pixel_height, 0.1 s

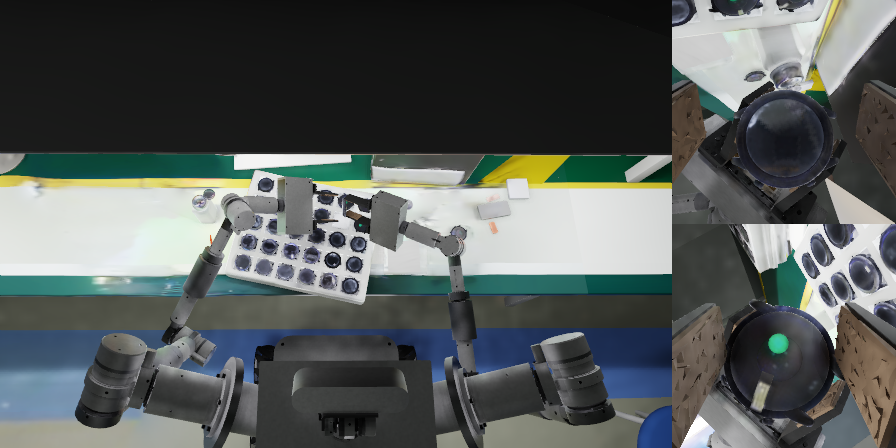R 59 1173 456, -83 31 47, 1 85 -53, 47. L 9 1174 451, 82 54 18, -1 -30 95, 64. Camera 1369, 2 95 32, 100 -2 0

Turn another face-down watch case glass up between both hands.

R350205200501501501487 L331207196500499501499
